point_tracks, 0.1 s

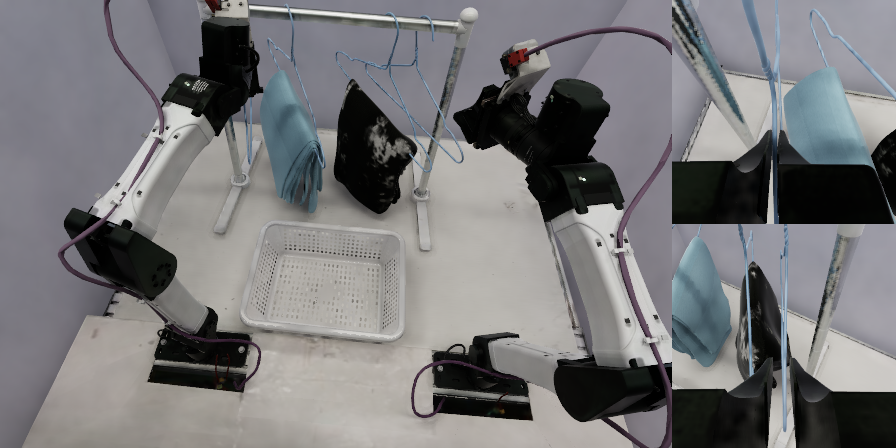R 228 -197 641, -41 -69 60, 91 -35 22, 14. L -190 -301 731, -13 -64 76, 99 -8 11, 4. Camera 846, 2 -55 -83
0: (511.7, 151.1, 0.569)
1: (456.2, 115.7, 0.637)
2: (472.0, 110.2, 0.644)
10: (237.9, 97.1, 0.640)
11: (248.2, 75.1, 0.732)
12: (236.1, 75.5, 0.730)

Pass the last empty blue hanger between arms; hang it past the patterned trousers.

0: (521.4, 156.5, 0.559)
1: (458.9, 123.0, 0.625)
2: (476.9, 115.5, 0.635)
10: (234.5, 88.4, 0.615)
11: (244.5, 67.0, 0.707)
12: (234.1, 67.4, 0.705)
